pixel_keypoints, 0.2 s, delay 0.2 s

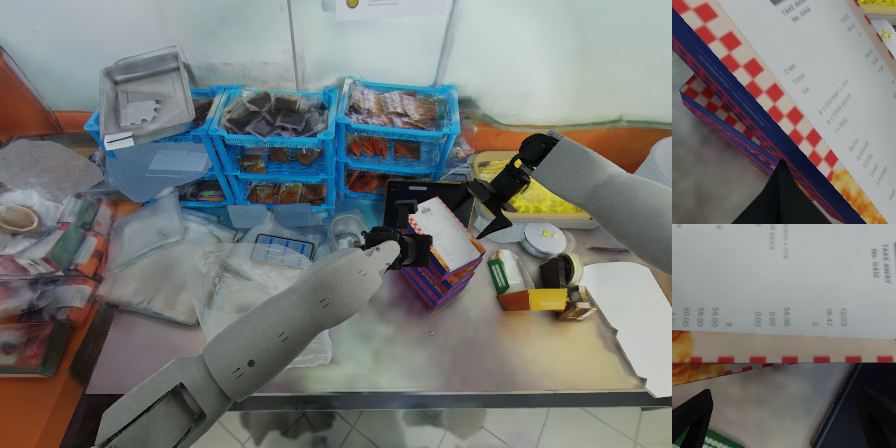R 319 -6 801, -51 69 52, -45 -73 51, 89. L 187 60 754, 52 8 85, 85 -1 -53, 0. Base. Head 0 55. Camera 849, 0 -58 -82

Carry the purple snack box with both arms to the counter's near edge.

R672437496649519496618467500 L559539506581541507572540507 B500500500
